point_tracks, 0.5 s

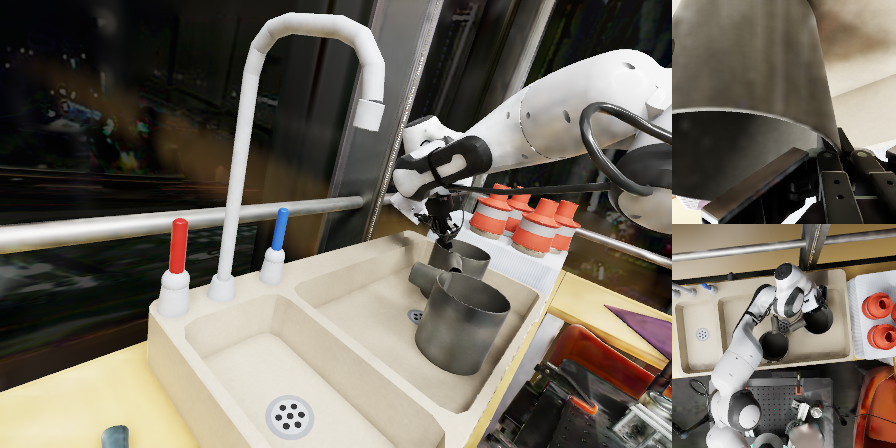R 300 55 890, 34 82 46, -26 -39 89, 6. Camera 428, 23 -91 -34
0: (438.0, 206.7, 0.835)
1: (449.4, 246.5, 0.879)
2: (443.9, 242.2, 0.902)

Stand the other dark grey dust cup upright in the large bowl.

0: (437.7, 207.6, 0.840)
1: (453.1, 249.8, 0.867)
2: (441.2, 240.0, 0.920)
